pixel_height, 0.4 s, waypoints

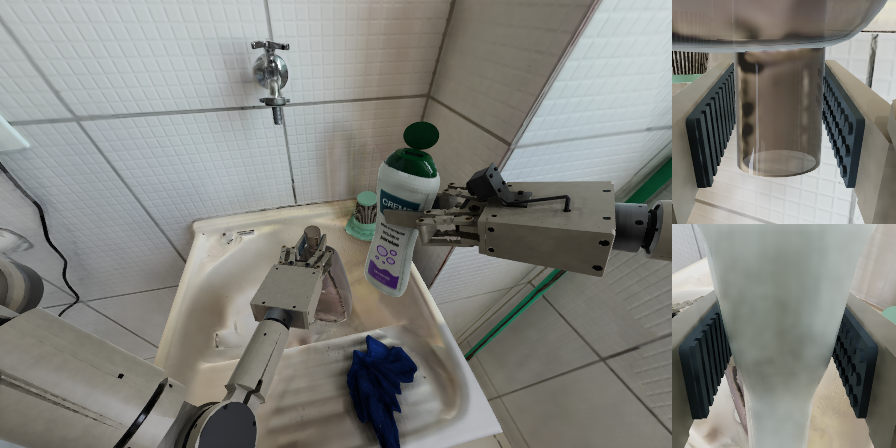R 91 203 235, -70 41 59, 65 0 76, 34. L -44 351 308, 18 22 96, -98 6 17, 32. Base. Camera 445, 0 70 71, 100 0 0

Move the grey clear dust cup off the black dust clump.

R403209243500500500466 L317240095500502502468 B500500500
